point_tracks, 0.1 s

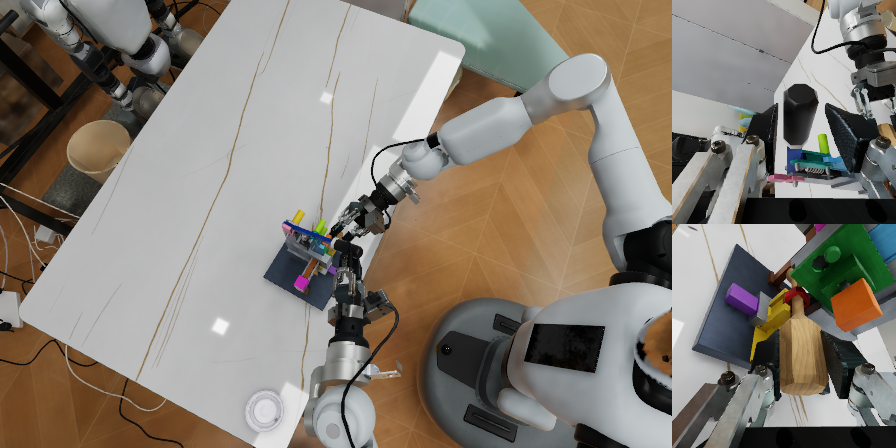R -7 48 1071, -72 67 16, -63 -54 -56, 34. L 31 53 816, 5 -85 53, 37 51 78, 41. Camera 1100, 0 -31 -95
0: (368.0, 210.7, 1.051)
1: (339.8, 248.3, 1.086)
2: (326.4, 237.3, 1.056)
10: (349.9, 310.9, 0.753)
11: (357.0, 258.3, 0.840)
12: (346.3, 243.8, 0.792)

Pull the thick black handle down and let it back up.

0: (369.2, 210.7, 1.046)
1: (336.2, 244.8, 1.070)
2: (331.3, 240.7, 1.059)
10: (350.0, 310.9, 0.753)
11: (357.1, 258.2, 0.840)
12: (346.4, 243.8, 0.792)
